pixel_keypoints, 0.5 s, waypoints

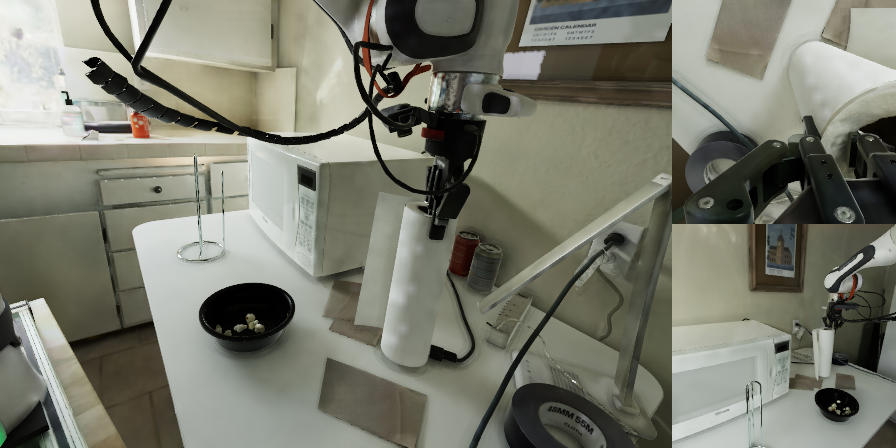R 153 7 508, -8 93 37, 3 -36 93, 20. Camera 453, 8 -93 -36

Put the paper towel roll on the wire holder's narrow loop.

R622320447606451469602446434
